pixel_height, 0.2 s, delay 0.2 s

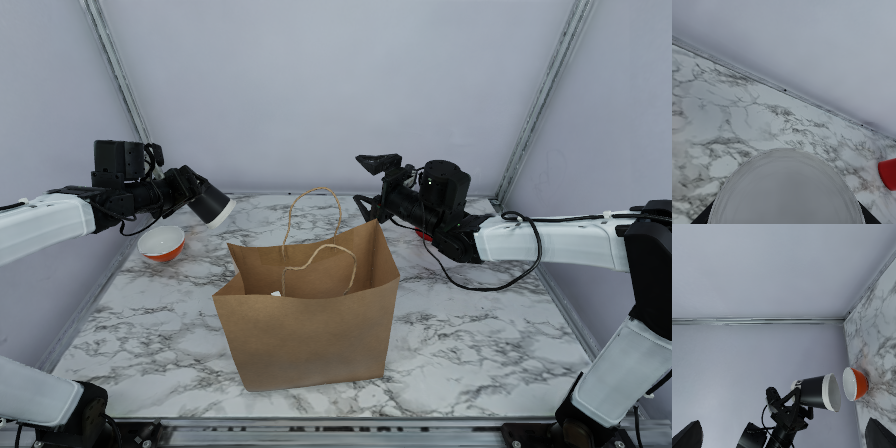R 57 354 569, -70 0 72, -1 100 -1, 93. L -311 408 599, 27 45 85, 83 -56 4, 69. Camera 647, 1 64 77, 100 -2 0

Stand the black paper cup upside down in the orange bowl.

R360179292500500500501 L167209203497496532498
